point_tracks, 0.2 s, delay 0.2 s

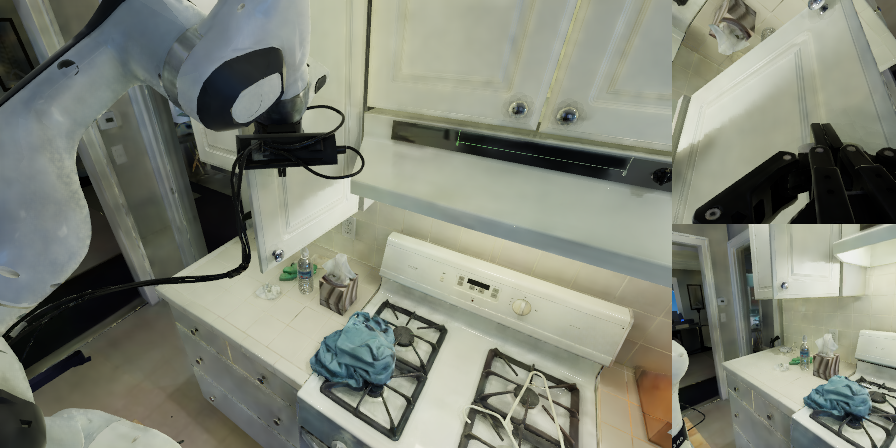R -103 -104 617, -11 41 91, -98 10 -16, 0. Camera 956, 0 -84 -54
0: (278.2, 126.1, 0.508)
1: (287.0, 168.9, 0.618)
2: (276.2, 169.7, 0.615)

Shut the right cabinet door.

0: (250.6, 123.6, 0.535)
1: (265.4, 161.5, 0.648)
2: (255.2, 162.1, 0.646)
